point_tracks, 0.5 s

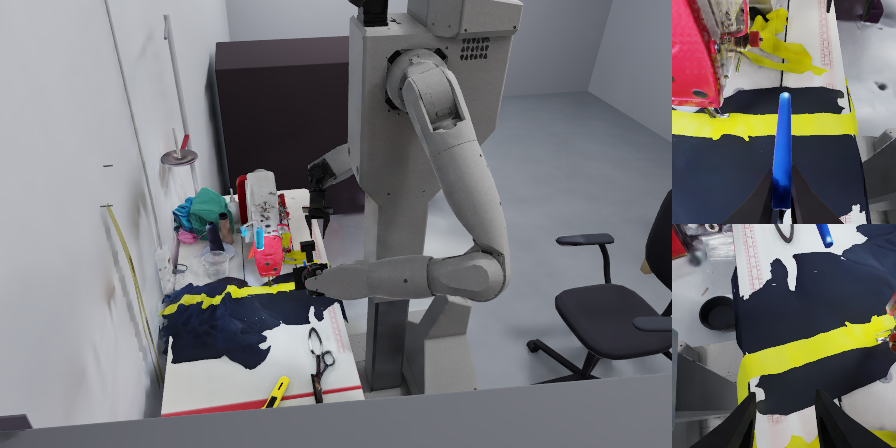R -63 37 1761, 0 98 -22, -100 0 0, 37. L -87 152 1601, -19 0 98, 97 -13 19, 11. Base. Camera 1170, 0 -83 -56
0: (317.7, 200.6, 1.788)
1: (325.8, 235.1, 1.761)
2: (308.9, 235.1, 1.761)
10: (313.1, 278.0, 1.483)
11: (312.3, 273.1, 1.604)
12: (302.4, 274.6, 1.598)
base: (0.000, 0.000, 0.000)

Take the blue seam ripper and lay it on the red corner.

0: (317.9, 196.7, 1.803)
1: (326.1, 231.0, 1.776)
2: (308.9, 230.9, 1.776)
10: (309.0, 292.1, 1.431)
11: (300.8, 287.0, 1.547)
12: (294.4, 288.8, 1.541)
